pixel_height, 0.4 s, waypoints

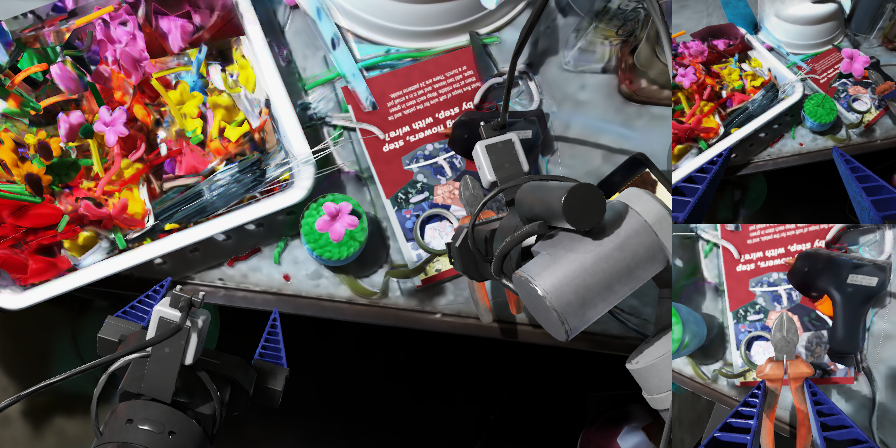R 156 997 162, -20 94 28, 95 11 29, 39. L -109 897 84, 23 59 78, 96 -1 -28, 103. Camera 1062, 0 98 17, 100 0 0

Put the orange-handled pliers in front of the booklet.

R483233075501500501461
